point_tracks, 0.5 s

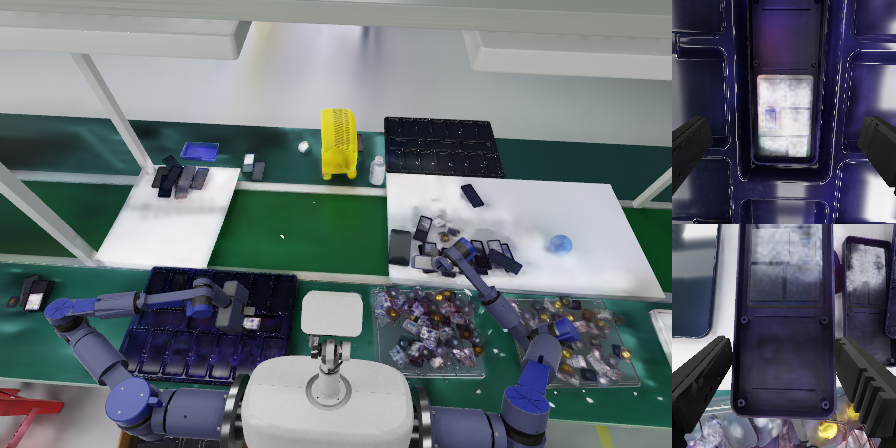R 345 145 1328, 10 10 99, 99 8 -11, 52. L -304 326 1249, 25 54 80, -4 83 -55, 73. Camera 1308, 1 -56 -83
0: (435.8, 263.7, 1.210)
1: (420.3, 262.6, 1.332)
2: (440.2, 264.4, 1.324)
10: (230.8, 306.1, 1.153)
11: (245.1, 332.3, 1.223)
12: (250.0, 305.8, 1.275)

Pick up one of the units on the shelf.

0: (383.5, 265.9, 1.192)
1: (366.1, 271.6, 1.298)
2: (372.9, 267.3, 1.309)
10: (230.8, 306.1, 1.153)
11: (245.2, 332.3, 1.223)
12: (250.0, 305.7, 1.275)
